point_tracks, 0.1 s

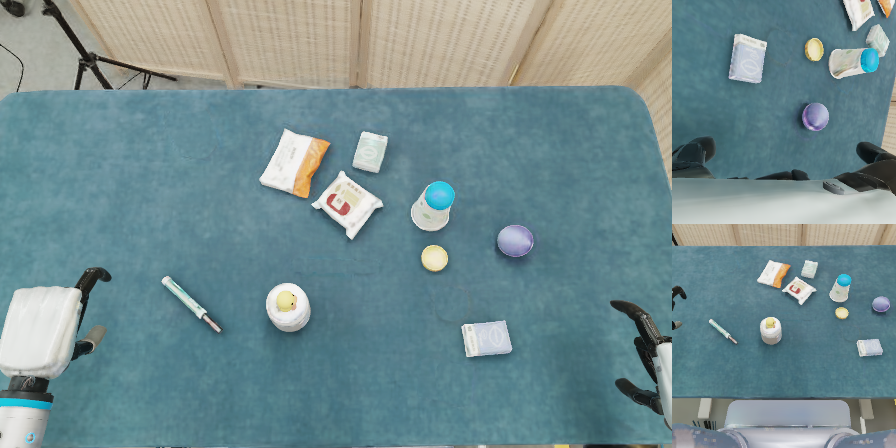R 362 156 616, -39 -13 91, -22 -95 -23, 102, tips -19 75 129, -32 165 125, -32 79 85, -47 75 74, -63 69 70. L -320 110 655, 22 -6 97, 18 -98 -10, 63, tips 3 87 123, 20 141 139, 27 74 102, 42 71 88, 56 65 74. Camera 846, 0 -37 -93
0: (723.5, 386.8, 0.507)
1: (622.1, 386.8, 0.630)
2: (613.9, 302.5, 0.602)
3: (-0.019, 0.075, 0.129)
4: (-0.032, 0.165, 0.125)
5: (-0.032, 0.079, 0.085)
6: (-0.047, 0.075, 0.074)
7: (-0.063, 0.069, 0.070)
10: (27.4, 328.2, 0.538)
11: (105.8, 275.2, 0.651)
12: (97.9, 333.6, 0.659)
13: (0.003, 0.087, 0.123)
14: (0.020, 0.141, 0.139)
15: (0.027, 0.074, 0.102)
16: (0.042, 0.071, 0.088)
17: (0.056, 0.065, 0.074)

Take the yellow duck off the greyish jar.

10: (54.0, 323.5, 0.545)
11: (127.2, 275.1, 0.660)
12: (118.2, 331.6, 0.665)
